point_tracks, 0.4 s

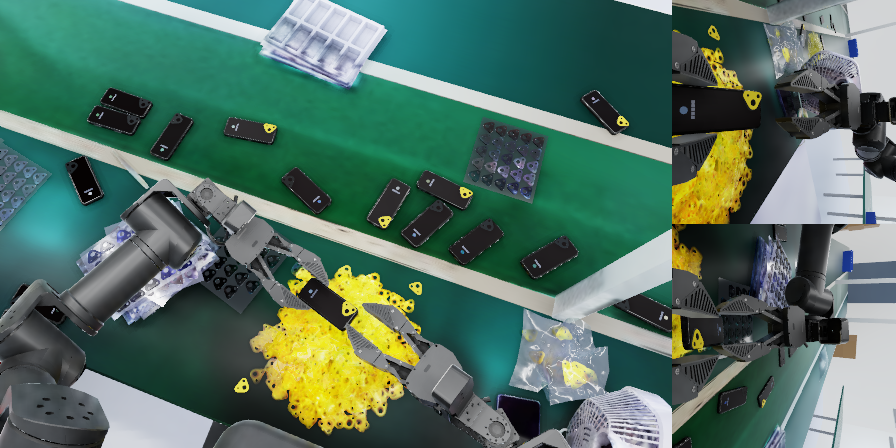R 41 156 809, -72 -48 51, 65 -73 23, 37. L -39 121 877, 76 64 13, -62 77 -18, 46. Camera 950, 0 -37 -93
0: (421.1, 366.6, 0.748)
1: (350.3, 334.1, 0.802)
2: (372.4, 307.0, 0.815)
10: (260.7, 249.7, 0.861)
11: (302.1, 308.1, 0.871)
12: (325.7, 278.3, 0.883)

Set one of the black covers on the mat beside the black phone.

0: (411.0, 358.0, 0.759)
1: (341.7, 326.3, 0.812)
2: (362.8, 300.4, 0.825)
10: (261.2, 249.5, 0.862)
11: (310.3, 298.0, 0.876)
12: (317.8, 288.6, 0.879)
